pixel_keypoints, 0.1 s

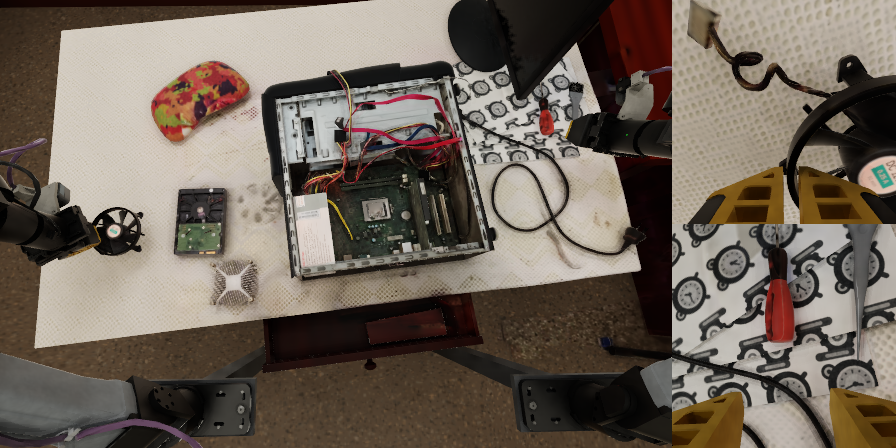R 497 -184 675, -13 -32 94, 98 13 18, 39. L -469 34 637, 2 22 97, 87 -48 10, 3. Camera 706, 0 -24 -97

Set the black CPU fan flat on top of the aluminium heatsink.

R803371500732360499758368501 L204518439268523452261532455
